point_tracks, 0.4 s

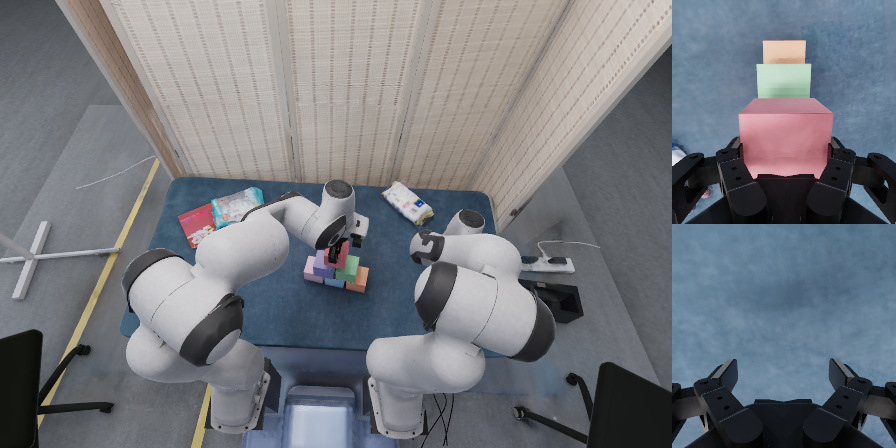R 359 156 1211, -2 53 85, -22 83 -52, 85. L 2 87 1134, -2 53 85, -22 82 -52, 64. Camera 1231, 2 -53 -85
0: (448.9, 253.2, 1.109)
1: (439.8, 255.7, 1.238)
2: (437.7, 282.5, 1.184)
10: (337.4, 231.7, 1.032)
11: (333.8, 261.9, 1.112)
12: (339.5, 239.7, 1.156)

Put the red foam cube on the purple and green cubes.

0: (448.8, 253.1, 1.109)
1: (439.8, 255.7, 1.238)
2: (437.7, 282.4, 1.185)
10: (337.5, 236.3, 1.056)
11: (335.3, 260.2, 1.147)
12: (338.2, 248.7, 1.170)
